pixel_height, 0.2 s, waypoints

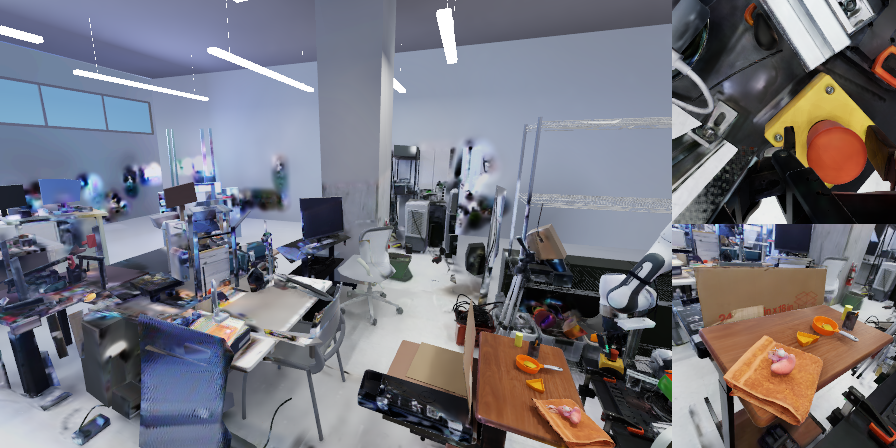R 1174 828 1168, 4 98 -18, -98 0 -18, 54. Camera 888, 0 22 98, 100 0 0

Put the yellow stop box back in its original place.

R614349088500500500499
